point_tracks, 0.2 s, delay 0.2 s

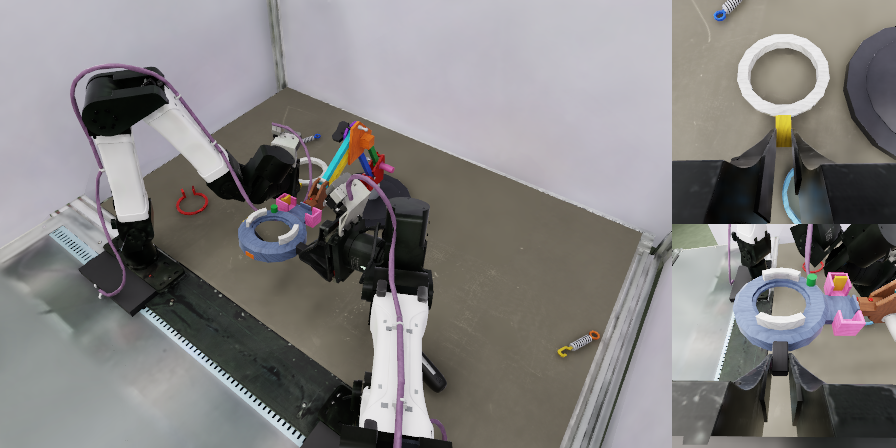R -45 44 735, -82 -26 51, 57 -49 65, 16. L -102 -95 1092, 35 -32 88, 92 26 -27, 15. Camera 776, -1 -68 -73
0: (371.2, 273.9, 0.674)
1: (302.1, 256.5, 0.724)
2: (315.5, 244.8, 0.747)
10: (270.8, 198.1, 0.986)
11: (300.8, 186.9, 1.087)
12: (287.9, 183.5, 1.097)

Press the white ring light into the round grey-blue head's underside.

0: (371.1, 274.0, 0.674)
1: (305.1, 254.0, 0.729)
2: (312.5, 247.5, 0.742)
10: (241.9, 199.8, 0.961)
11: (284.3, 195.5, 1.048)
12: (278.6, 191.8, 1.058)
